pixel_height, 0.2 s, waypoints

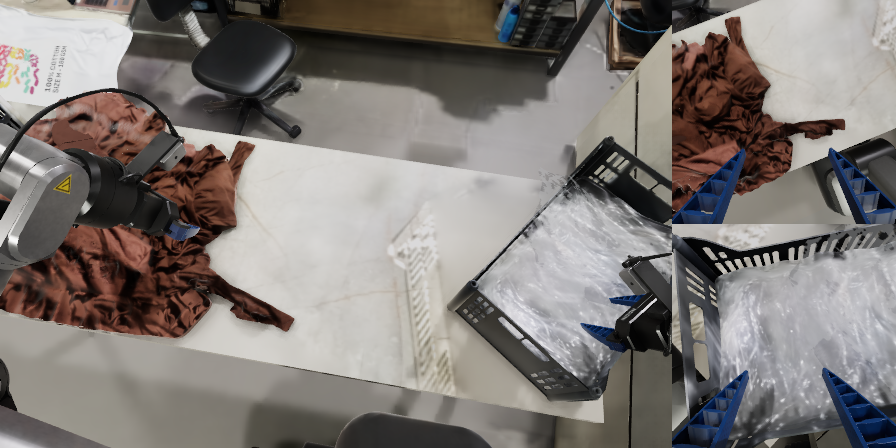R 468 793 173, -28 90 33, 81 4 58, 74. L -267 678 307, 21 94 27, 86 -5 -51, 83. Camera 988, 0 92 40, 100 0 0

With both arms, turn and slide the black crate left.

R605314205500499500495 L189221308498511500493
